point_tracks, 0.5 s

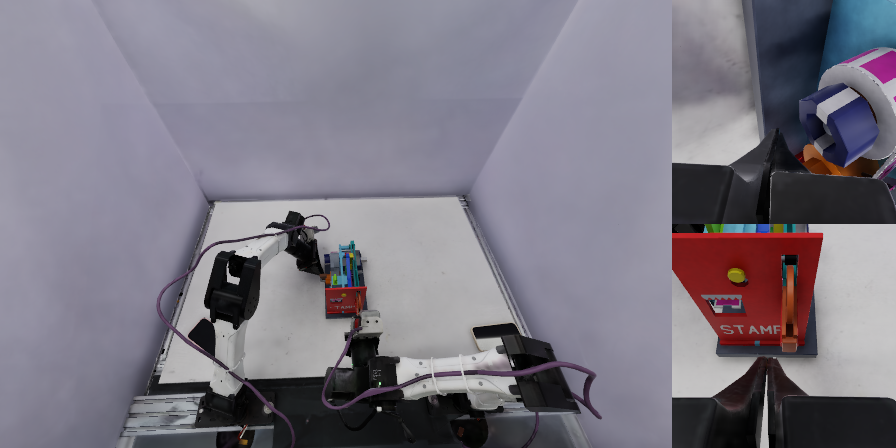R 54 263 707, -7 -60 80, 100 -1 8, 4. L -51 168 921, 59 48 65, 81 -38 -45, 0. Camera 878, 0 -62 -79
0: (362.9, 368.9, 0.612)
1: (351.8, 322.6, 0.706)
2: (360.6, 322.2, 0.708)
10: (298.0, 258.5, 0.843)
11: (323.8, 271.2, 0.917)
12: (319.3, 272.9, 0.926)

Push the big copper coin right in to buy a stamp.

0: (367.5, 367.0, 0.614)
1: (357.3, 319.7, 0.706)
2: (365.8, 319.3, 0.706)
10: (298.0, 258.5, 0.843)
11: (323.8, 271.1, 0.917)
12: (319.3, 272.9, 0.926)
